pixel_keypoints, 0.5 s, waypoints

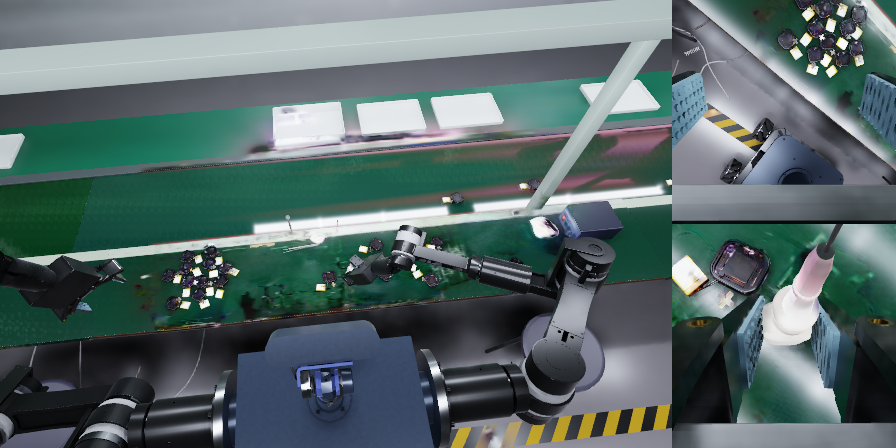R 45 161 1312, -34 18 92, 70 -61 37, 26. L -528 158 919, -3 28 96, 71 -67 22, 84. Camera 1246, -3 -54 -84

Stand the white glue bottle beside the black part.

R528570504507585501520564507 L241593500
